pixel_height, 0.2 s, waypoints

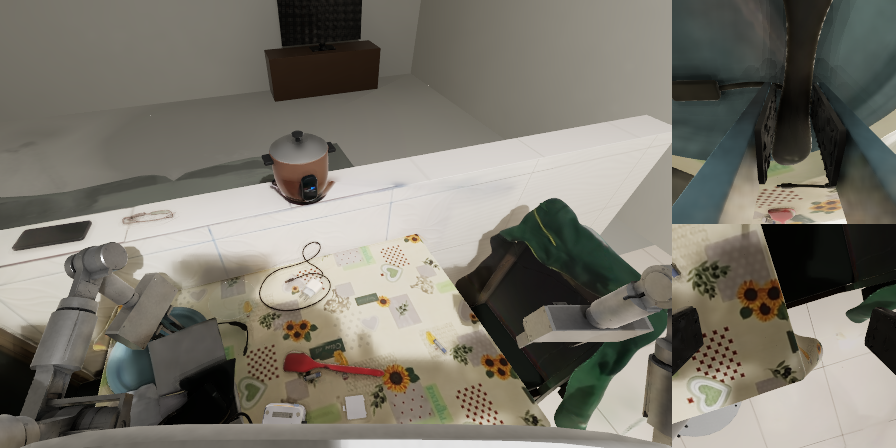R 445 659 333, 3 97 25, 100 -2 -1, 94. L -437 815 436, 33 94 1, 16 -7 98, 20. Base. Camera 850, -1 68 73, 100 1 0

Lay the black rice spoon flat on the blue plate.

R546341191 L181336027500501500516 B500500500
